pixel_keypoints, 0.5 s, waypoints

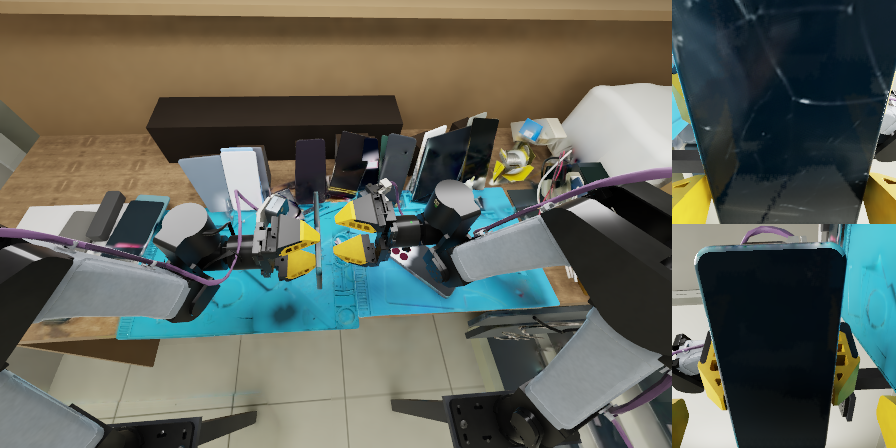R 8 20 476, -100 6 -8, -3 56 83, 93. L -38 42 456, 100 -4 7, 4 -54 -84, 72. Camera 565, 4 -53 -85

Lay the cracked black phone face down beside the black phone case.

R562508499495485503494535504 L404542500476518507478554494
